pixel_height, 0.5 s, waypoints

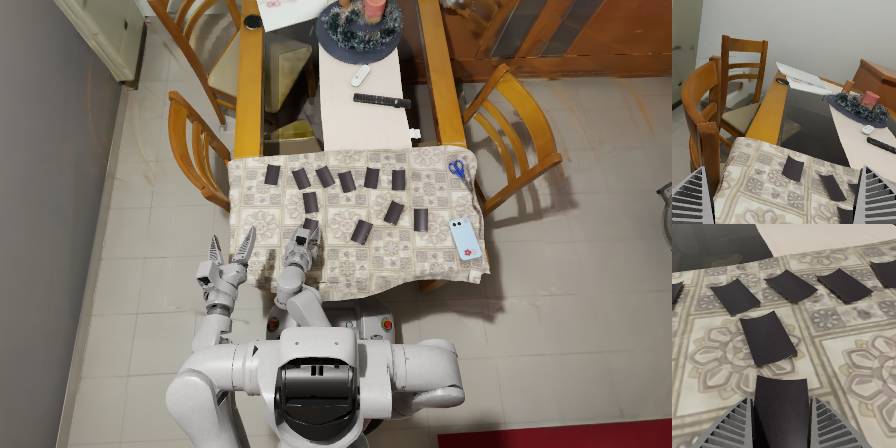R -103 1313 416, 11 66 74, 98 5 -19, 46. L -306 1100 333, -1 34 94, 94 -32 12, 119. Camera 1333, -1 95 31, 100 1 0

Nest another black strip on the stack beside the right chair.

R310227044500500499490
